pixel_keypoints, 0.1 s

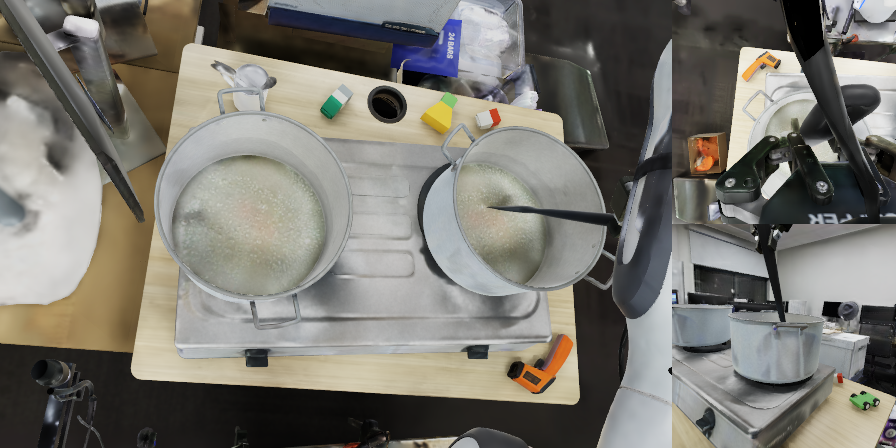R 379 3 652, -15 55 82, -98 2 -19, 33. Camera 983, 23 -25 -94

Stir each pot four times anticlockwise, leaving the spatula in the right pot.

R837400500770488495759489502
